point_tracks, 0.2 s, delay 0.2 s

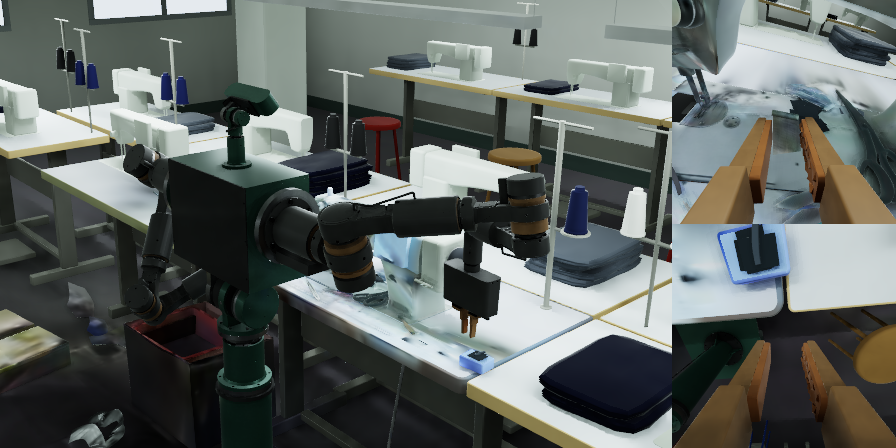R 301 240 1898, 0 94 33, 57 27 -77, 17. L -32 86 2421, 74 14 66, 66 4 -75, 15. Camera 982, 0 -94 -33
0: (471.2, 281.2, 1.858)
1: (462.9, 326.8, 1.913)
2: (474.3, 332.8, 1.884)
10: (292.8, 248.6, 2.342)
11: (328.8, 254.2, 2.408)
12: (321.0, 253.4, 2.434)

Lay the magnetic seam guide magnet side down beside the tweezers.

0: (471.2, 281.2, 1.858)
1: (462.9, 326.8, 1.913)
2: (474.2, 332.8, 1.884)
10: (293.5, 245.7, 2.358)
11: (326.8, 258.6, 2.424)
12: (320.6, 257.2, 2.445)
